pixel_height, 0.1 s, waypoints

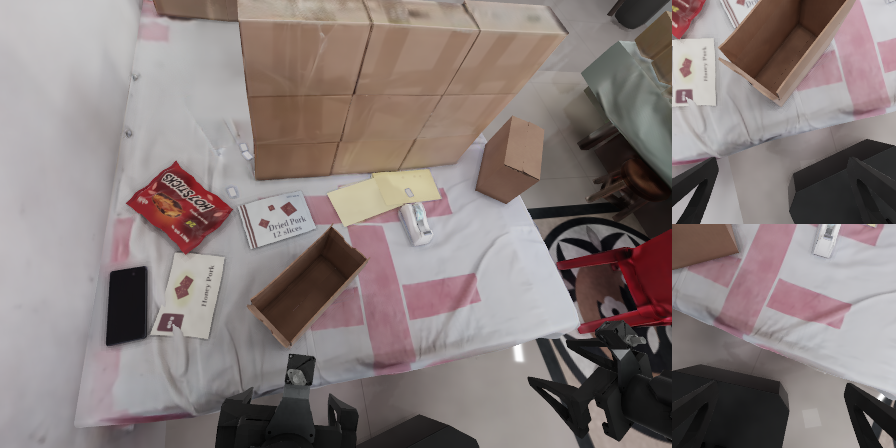R 419 439 -2, -24 88 40, 86 0 52, 99. L 16 439 -43, 4 89 46, 100 0 -9, 99. Base. Camera 711, 15 89 43, 99 -17 0

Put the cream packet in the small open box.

R556365271499501501500 L291401272500499499500 B523490510
